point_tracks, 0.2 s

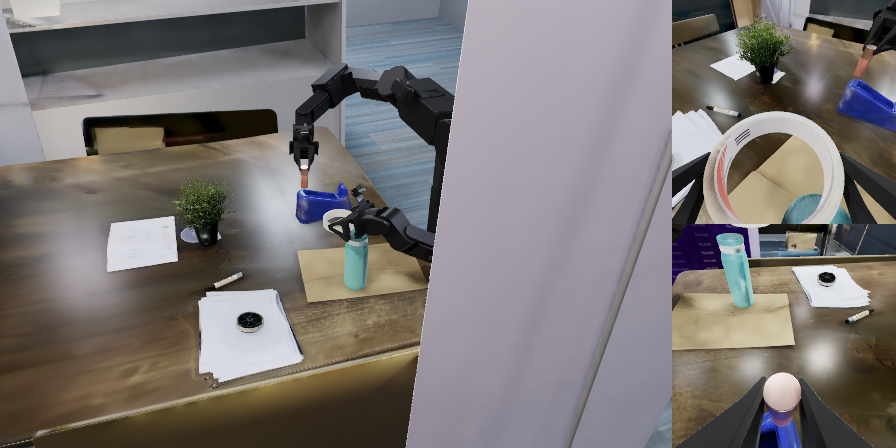R -108 -192 2069, 5 86 -50, -100 0 -9, 25. L 16 -12 1743, -77 -3 64, 58 -45 68, 94. Camera 1228, 0 -83 -56
0: (303.7, 140.0, 2.130)
1: (311.1, 167.8, 2.071)
2: (297.8, 167.8, 2.067)
10: (375.3, 220.7, 1.667)
11: (352.7, 211.1, 1.782)
12: (329.9, 228.8, 1.705)

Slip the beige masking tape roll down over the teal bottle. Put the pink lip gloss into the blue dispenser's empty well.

0: (305.9, 141.5, 2.156)
1: (312.6, 168.9, 2.098)
2: (306.9, 169.3, 2.096)
10: (383.9, 224.4, 1.671)
11: (357.9, 217.3, 1.774)
12: (343.0, 228.6, 1.726)
